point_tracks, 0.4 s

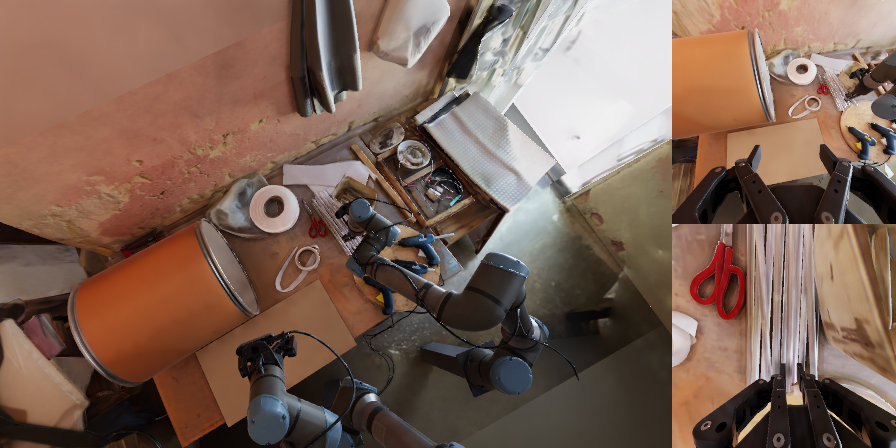R 82 47 1417, 0 29 96, 78 -60 19, 20. L -185 319 906, -19 -17 97, 93 -35 12, 87. Camera 1400, 0 -29 -96
0: (356.9, 227.1, 1.302)
1: (351.6, 237.9, 1.413)
2: (358.7, 232.2, 1.420)
10: (267.9, 366.4, 0.790)
11: (286.8, 333.2, 0.913)
12: (249.4, 348.4, 0.900)

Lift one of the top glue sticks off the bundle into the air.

0: (357.6, 227.0, 1.308)
1: (352.3, 237.7, 1.419)
2: (359.3, 232.2, 1.427)
